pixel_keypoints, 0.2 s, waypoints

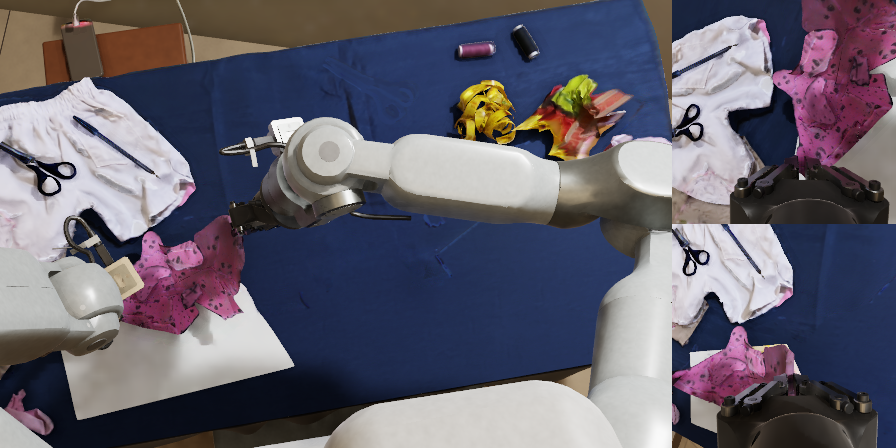R -138 12 1210, -43 26 86, 85 -20 49, 9. L -327 96 1205, -16 0 99, 53 84 9, 9. Camera 1315, 0 -20 -98

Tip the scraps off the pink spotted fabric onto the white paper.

R433475501396514503409509500 L255611500271608500262590501
